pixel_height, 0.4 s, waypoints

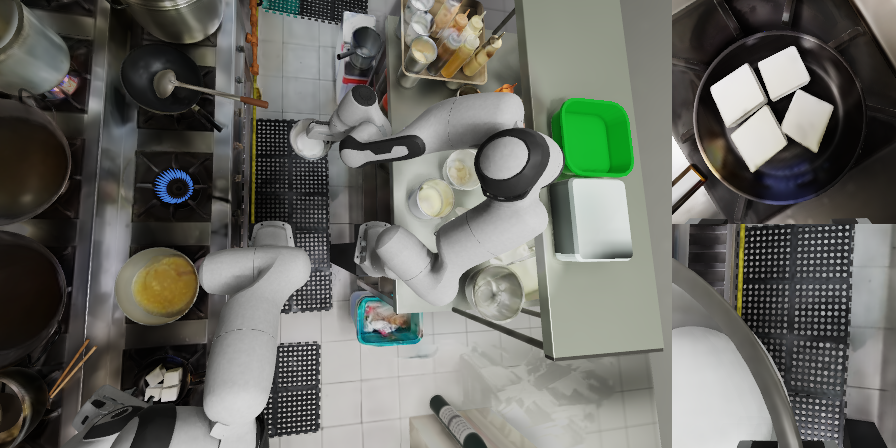R 107 861 393, -21 98 -3, 98 21 7, 7. L -480 882 -465, 0 100 1, -86 -1 51, 41. Camera 1045, 15 98 9, 99 -15 0

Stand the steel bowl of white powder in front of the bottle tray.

R366126176501539500493 L142396163500500500501
